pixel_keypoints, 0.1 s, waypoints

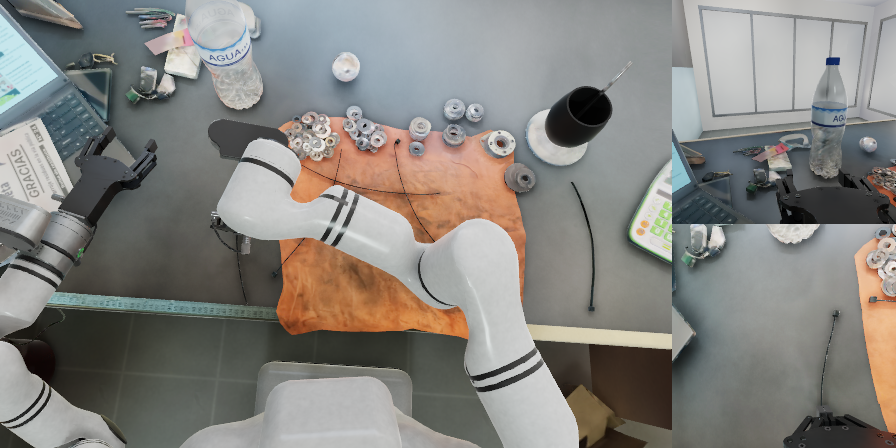R -161 8 745, -28 16 95, 96 11 27, 2. L -303 -119 658, 29 -82 49, 95 29 -7, 62. Camera 739, 1 -26 -96

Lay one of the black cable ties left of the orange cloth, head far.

R409489496394505496412509499
